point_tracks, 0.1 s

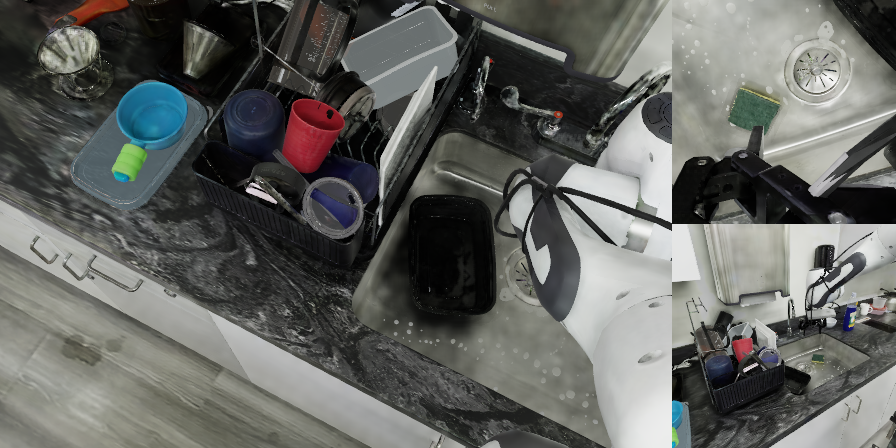R 365 22 961, 9 37 93, -61 -71 34, 84. Camera 1000, 0 -40 -92
0: (611.9, 207.0, 0.850)
1: (614.6, 265.5, 0.943)
2: (561.6, 214.1, 0.979)

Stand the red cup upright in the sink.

0: (585.0, 174.3, 0.790)
1: (592.2, 238.4, 0.884)
2: (531.8, 189.3, 0.917)
